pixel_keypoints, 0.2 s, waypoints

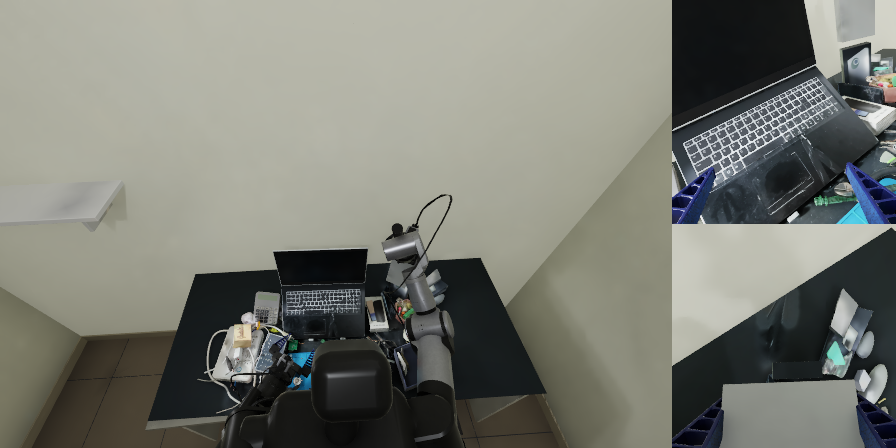R 282 136 1187, 26 17 95, 88 36 -30, 87. L -131 449 1095, 46 -59 66, 86 49 -16, 103. Camera 1313, -2 -68 -73

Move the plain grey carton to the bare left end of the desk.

R562555486553551485574565490 L447721499479691500452664500
